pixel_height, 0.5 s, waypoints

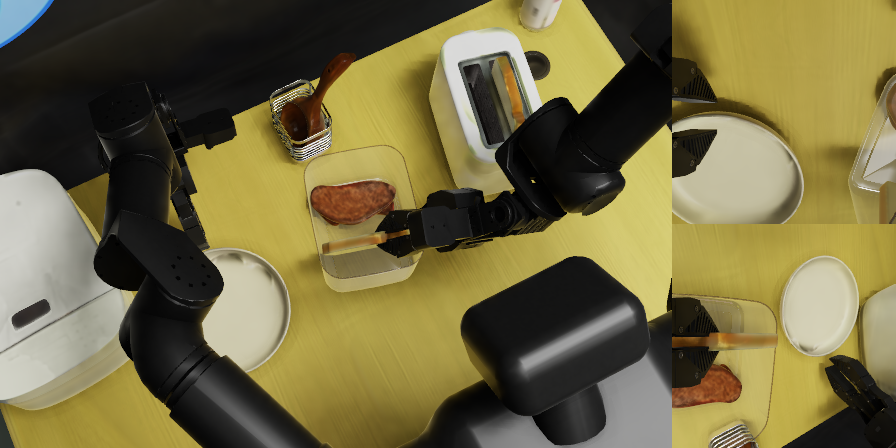R 74 1210 377, -60 80 8, -18 -23 96, 8. L -215 1294 402, 15 91 -39, 34 -42 -84, 26. Camera 1360, 0 95 31, 100 0 0

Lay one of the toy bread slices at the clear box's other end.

R387243119500500500492 L197238066500500500500
